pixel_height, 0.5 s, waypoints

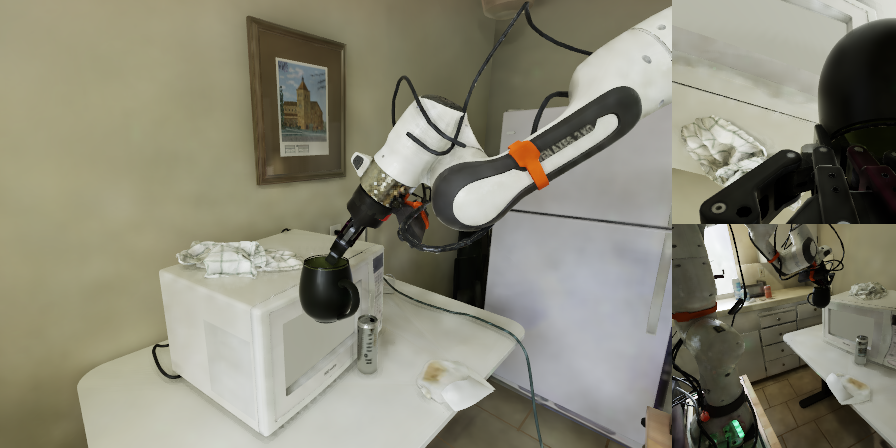R -8 212 621, -49 81 32, -35 16 -92, 7. Camera 608, 0 23 97, 100 1 0

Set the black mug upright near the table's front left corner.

R311289351501490501493
